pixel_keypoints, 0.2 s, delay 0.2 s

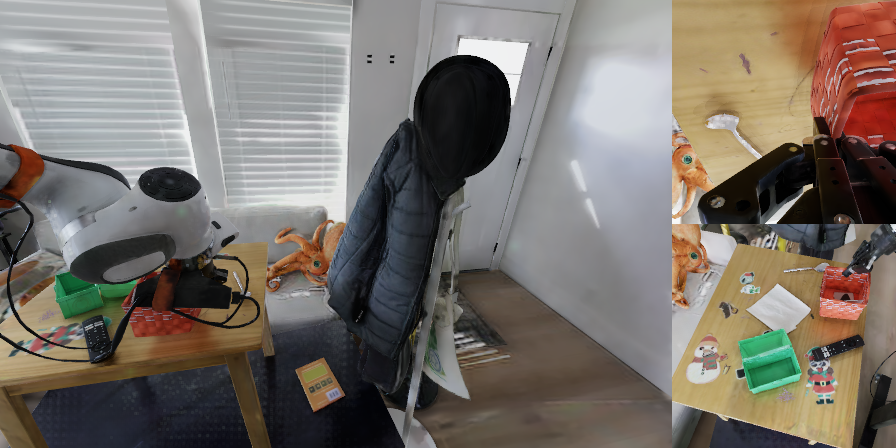R -312 151 616, -28 60 75, -96 -9 -28, 3. Camera 478, 1 -92 -39

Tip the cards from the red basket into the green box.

R359518510357570480349565485
